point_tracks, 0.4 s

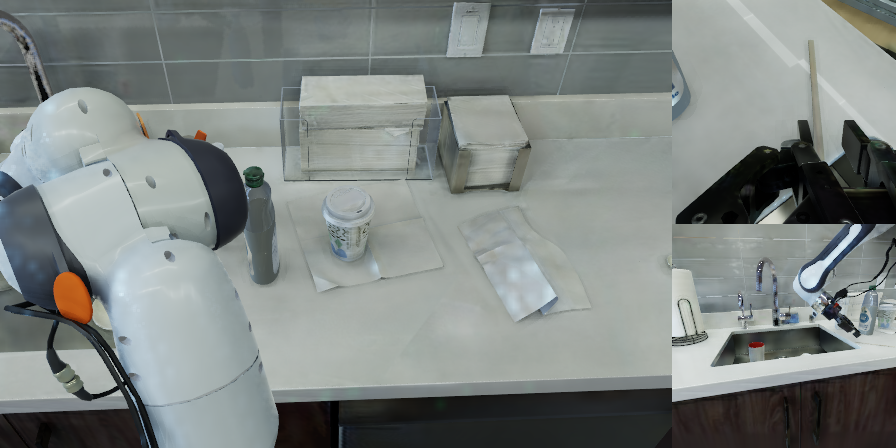R -250 124 1024, 63 75 17, -55 59 -58, 30. Camera 862, 0 -70 -72
0: (130.5, 244.9, 1.003)
1: (192.2, 290.3, 1.038)
2: (170.8, 310.8, 1.009)

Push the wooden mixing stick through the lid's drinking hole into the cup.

0: (131.6, 245.8, 1.003)
1: (193.4, 291.2, 1.037)
2: (171.7, 311.9, 1.008)
